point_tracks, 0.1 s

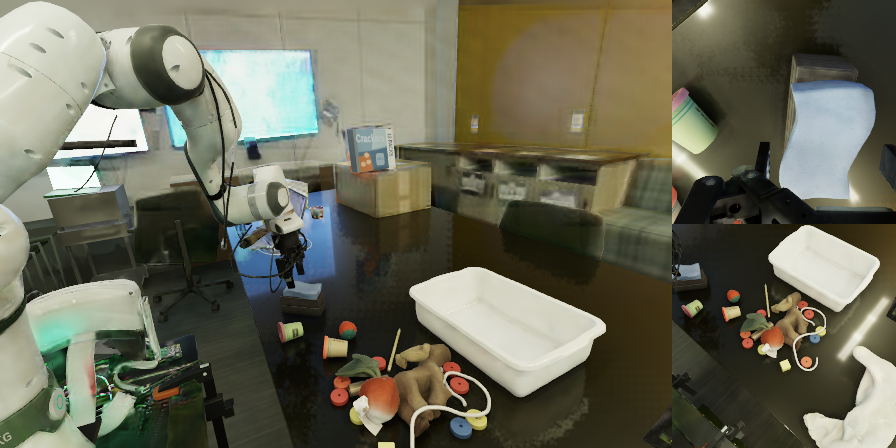R -118 170 990, 20 94 27, 23 -31 92, 82. Camera 555, -7 -95 -30
0: (287.1, 243.7, 0.958)
1: (290.7, 289.1, 0.944)
2: (302.2, 273.0, 1.037)

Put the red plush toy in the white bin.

0: (291.1, 241.2, 0.907)
1: (297.4, 289.0, 0.889)
2: (302.8, 273.3, 0.987)
